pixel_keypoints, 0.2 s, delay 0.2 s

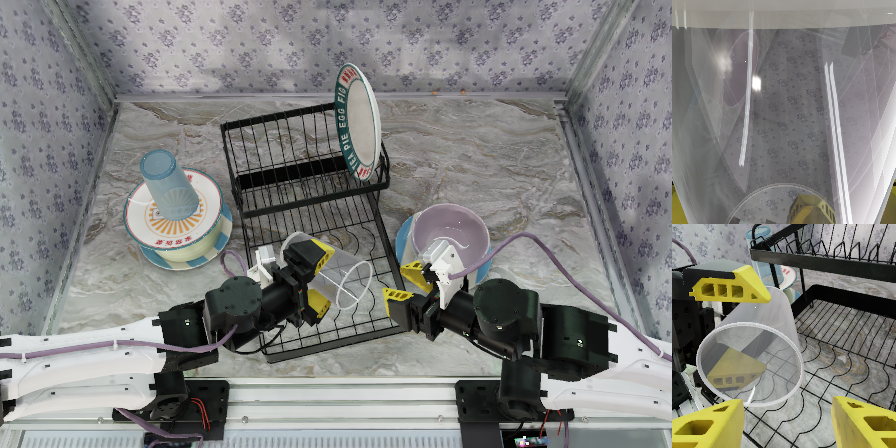R 93 88 747, -76 -33 57, 64 -58 51, 43. L -12 77 805, 77 -42 49, -2 -77 -63, 77. Camera 947, -1 -51 -86

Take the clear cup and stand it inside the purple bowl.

R637636491553600492575563490 L427621478489540486494579456
